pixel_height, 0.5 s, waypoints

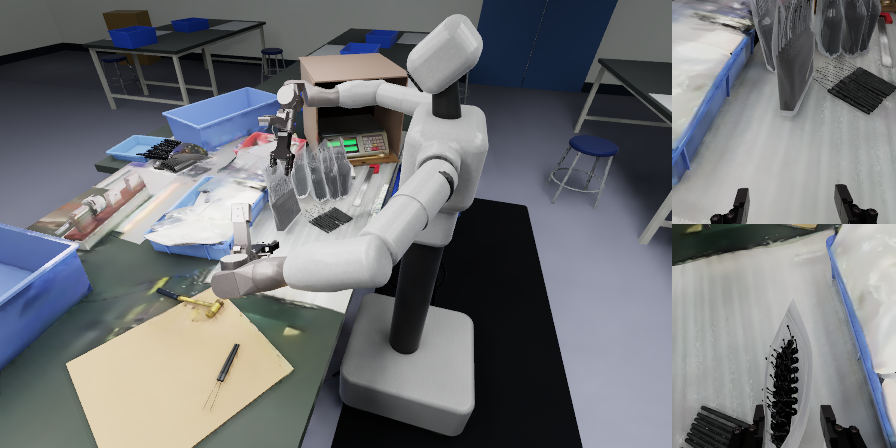R -194 608 1103, -12 78 -61, -91 16 39, 43. L -214 672 785, 5 42 91, 99 -10 -1, 69. Camera 818, 0 61 80, 100 0 0

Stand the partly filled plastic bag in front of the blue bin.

R271191197500479500457 L262244145500500500501
